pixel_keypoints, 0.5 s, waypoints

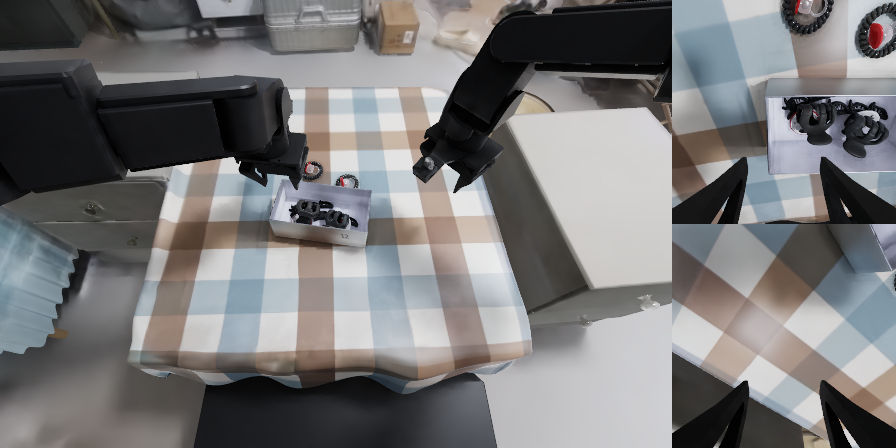R 194 -83 531, -1 51 86, -65 -66 38, 55. L -100 -77 539, 1 50 87, 99 11 -8, 56. Base. Camera 545, 0 -49 -87

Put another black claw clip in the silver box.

R635351501626451498591411502 L416347483455430487411423488 B500500500
